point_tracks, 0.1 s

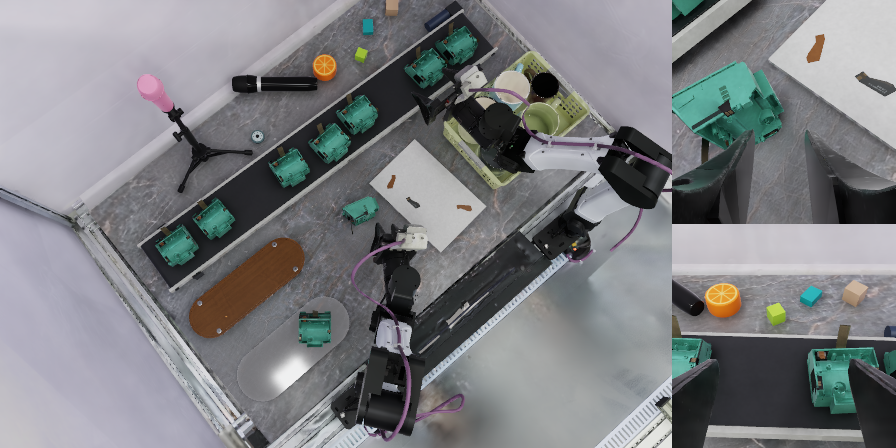R 207 -307 1288, -63 -75 18, 78 -62 11, 82. L 114 7 1334, -5 -90 43, 97 5 23, 30. Camera 1402, 0 -19 -98
0: (468.3, 122.7, 1.265)
1: (413.3, 96.9, 1.282)
2: (449.0, 68.9, 1.293)
10: (391.5, 277.0, 1.283)
11: (396.9, 227.5, 1.340)
12: (376.0, 226.4, 1.329)

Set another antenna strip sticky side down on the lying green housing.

0: (468.3, 122.7, 1.265)
1: (413.3, 96.9, 1.282)
2: (449.1, 68.8, 1.293)
10: (387.3, 271.4, 1.270)
11: (401.8, 228.4, 1.340)
12: (385.4, 222.0, 1.329)
